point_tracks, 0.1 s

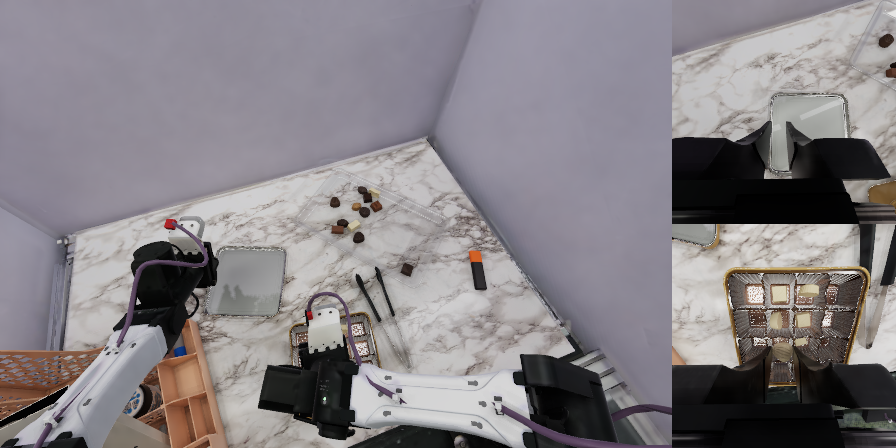R -16 293 626, -8 3 100, 98 -16 8, 31. L -297 85 725, 1 -44 90, 100 1 -1, 26. Camera 756, -1 -52 -85
0: (332.0, 401.9, 0.506)
1: (315.5, 372.2, 0.624)
2: (340.5, 367.1, 0.628)
10: (185.8, 293.6, 0.617)
11: (218.4, 260.4, 0.724)
12: (198.8, 260.2, 0.725)

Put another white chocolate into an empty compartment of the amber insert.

0: (331.6, 400.8, 0.510)
1: (322.6, 370.8, 0.628)
2: (332.3, 368.9, 0.630)
10: (185.9, 293.5, 0.617)
11: (218.6, 260.3, 0.724)
12: (198.7, 260.1, 0.725)
